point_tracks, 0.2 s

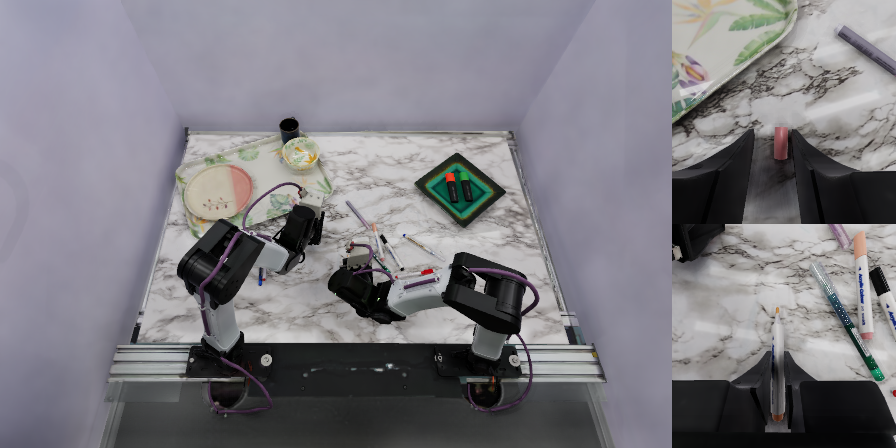R 44 129 1018, -16 -48 86, 98 -15 10, 12. L -70 3 1090, 23 -46 86, 96 24 -12, 36. Camera 966, 1 -50 -87
0: (361.5, 299.3, 0.915)
1: (346.1, 271.8, 1.017)
2: (357.6, 269.9, 1.020)
10: (299.4, 245.7, 0.987)
11: (321.3, 227.2, 1.087)
12: (303.1, 222.6, 1.094)

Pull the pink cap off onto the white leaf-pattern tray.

0: (362.2, 299.6, 0.918)
1: (350.1, 271.5, 1.021)
2: (357.2, 270.3, 1.023)
10: (299.2, 246.0, 0.988)
11: (321.2, 227.8, 1.088)
12: (302.6, 223.1, 1.095)
